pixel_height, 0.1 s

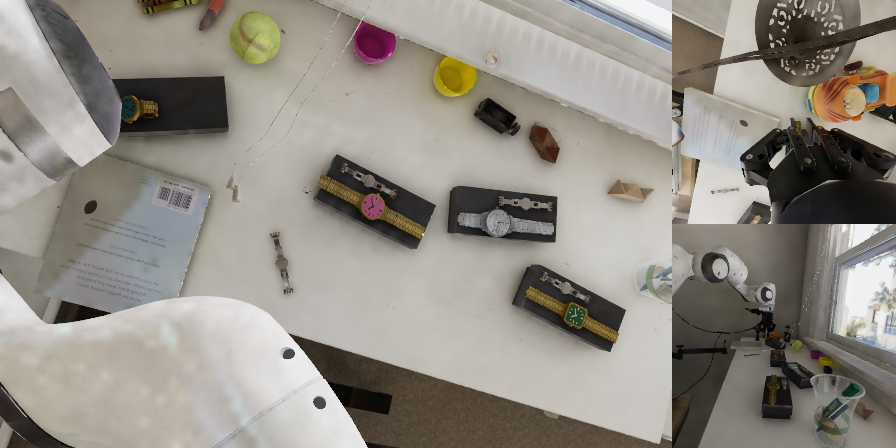R -177 661 176, 0 100 0, -10 0 100, 25. Camera 709, 21 98 7, 98 -21 0

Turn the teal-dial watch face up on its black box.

R068111050499500500499
